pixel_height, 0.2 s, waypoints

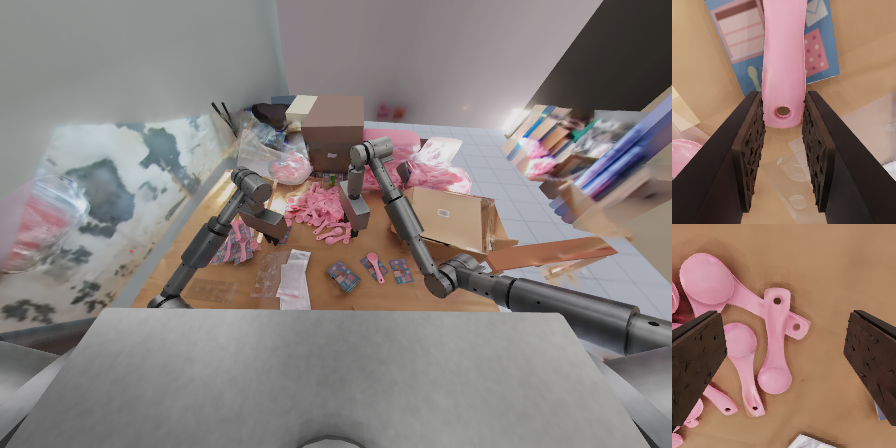R 60 564 415, 1 100 0, 32 -1 -95, 64. L -230 602 380, 1 100 0, 91 -1 -41, 19. Base. Head 0 52. Camera 637, 1 79 61, 100 -1 0

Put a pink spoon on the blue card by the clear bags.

R349227065501504500501 L274243017500498500494 B500500501 E500498
